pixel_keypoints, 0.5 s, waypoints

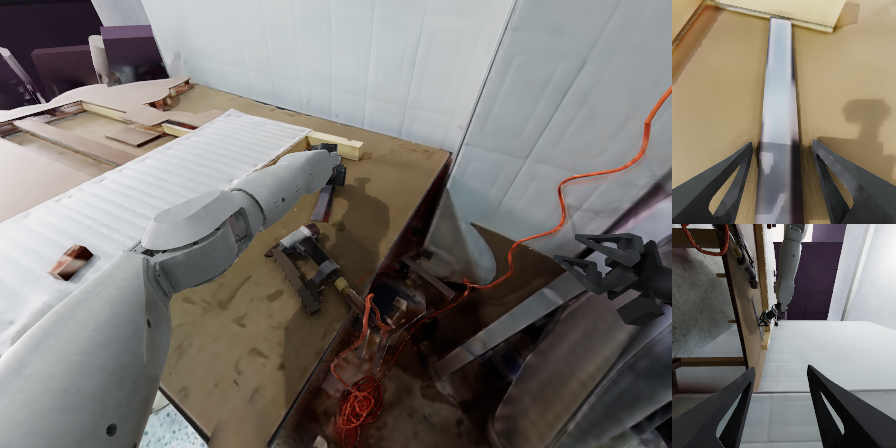R 443 49 480, -84 -39 38, 1 -71 -70, 61. L -20 -155 921, 9 13 99, 99 10 -10, 70. Base. Camera 545, 0 -72 -70

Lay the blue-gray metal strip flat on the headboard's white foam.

R817583501720560503750516495 L489420502500438505486436500 B500500500
